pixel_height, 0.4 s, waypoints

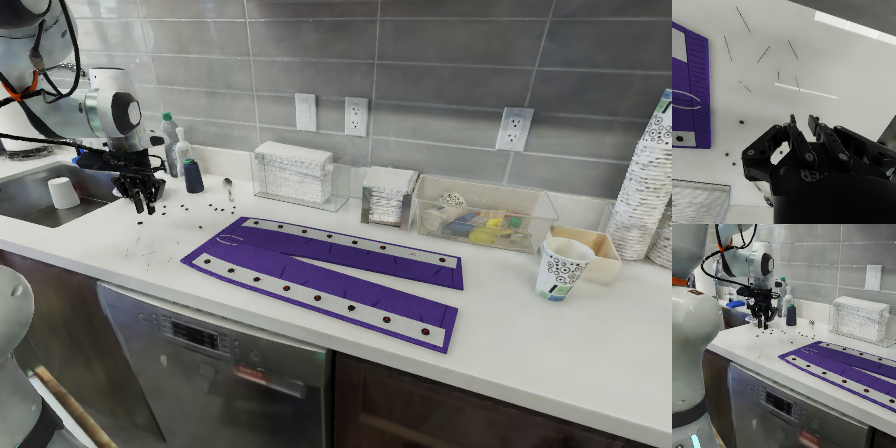R -504 417 822, -3 100 2, -99 -4 15, 29. Camera 481, 1 49 87, 100 -1 0

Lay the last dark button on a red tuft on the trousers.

R137212037497497496499
